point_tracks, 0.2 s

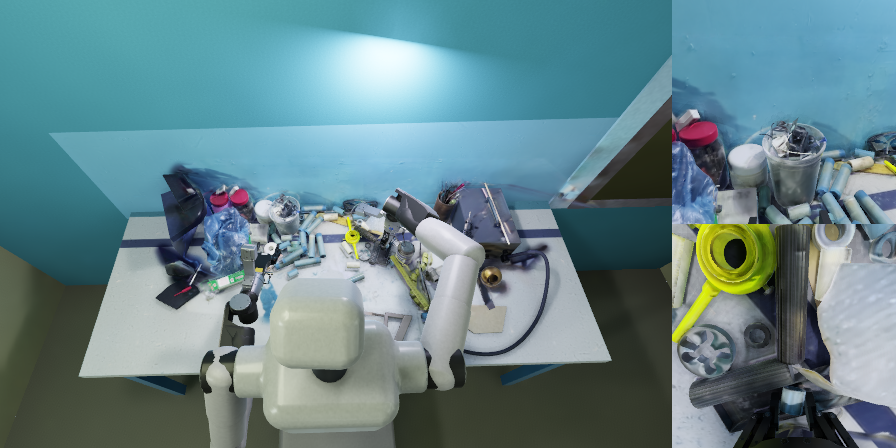R 192 80 1408, 0 53 85, 63 -66 41, 23. L -236 79 1271, 13 -65 75, 99 10 -8, 60. Camera 1268, -1 -53 -85
0: (390.0, 228.8, 1.306)
1: (383.0, 248.9, 1.399)
2: (389.4, 241.1, 1.416)
10: (257.7, 272.8, 1.181)
11: (279.1, 248.2, 1.268)
12: (256.5, 245.6, 1.274)

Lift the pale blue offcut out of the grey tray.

0: (389.9, 228.7, 1.307)
1: (384.9, 246.6, 1.405)
2: (387.9, 243.0, 1.413)
10: (257.7, 272.8, 1.181)
11: (276.5, 247.9, 1.269)
12: (259.1, 245.9, 1.274)
